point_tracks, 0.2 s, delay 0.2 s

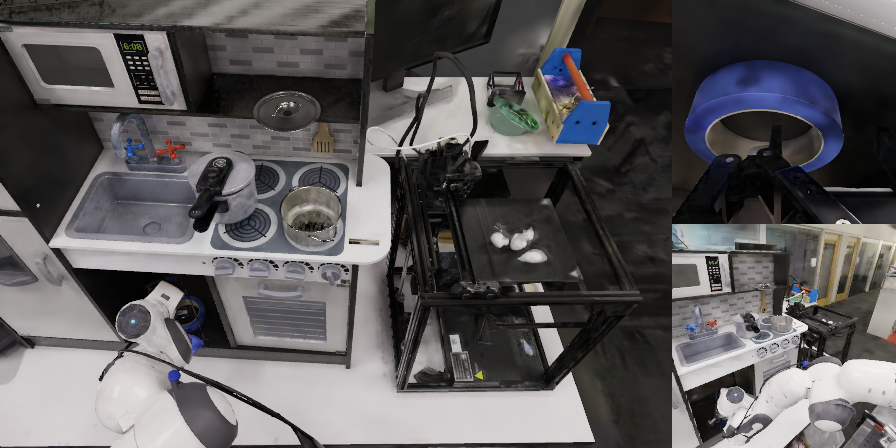R -457 253 1279, -15 17 97, -96 20 -18, 68. Camera 1249, 1 -64 -77
0: (158.8, 317.7, 1.163)
1: (185.0, 312.9, 1.287)
2: (151.8, 320.6, 1.271)

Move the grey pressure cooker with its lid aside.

0: (153.4, 317.7, 1.105)
1: (181.4, 312.8, 1.230)
2: (146.6, 320.9, 1.214)
